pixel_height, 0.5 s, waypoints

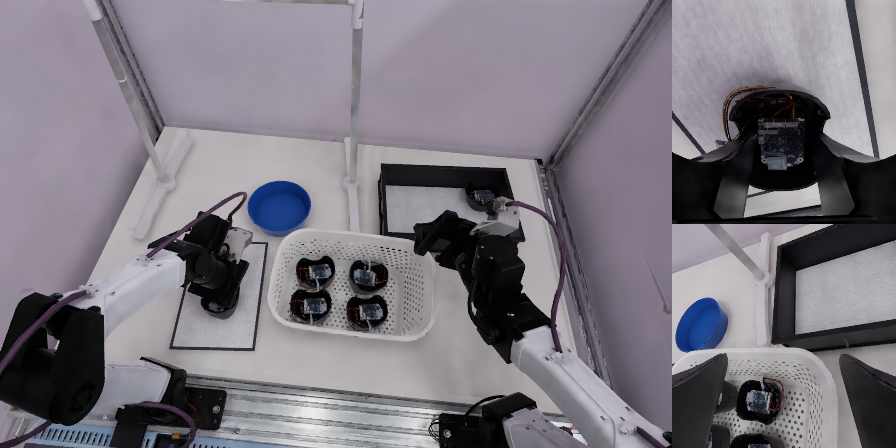R 222 664 436, -12 24 96, 91 42 0, 86. L -224 833 372, 11 95 29, 93 0 -37, 45. Camera 874, 2 83 56, 100 -3 0

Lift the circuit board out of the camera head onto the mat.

R440232211 L222298039499498500499
